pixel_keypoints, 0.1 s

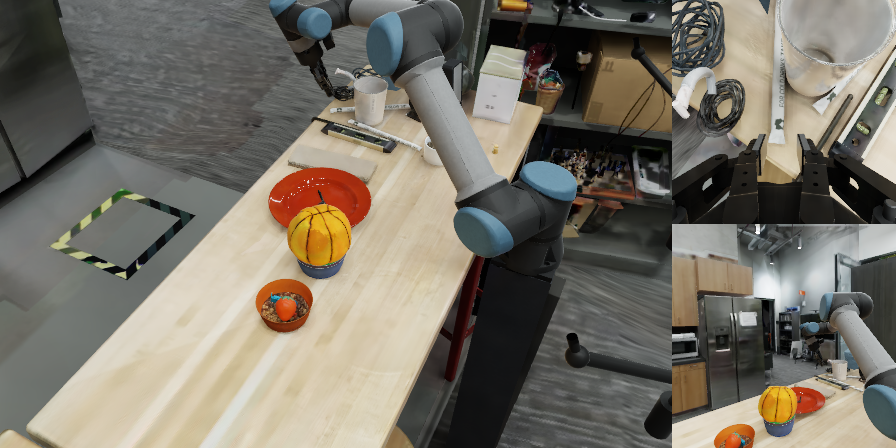R -23 -400 1831, 41 63 65, 12 67 -73, 29. Camera 1051, 0 -73 -68

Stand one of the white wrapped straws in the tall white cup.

R474249505491290506493305503
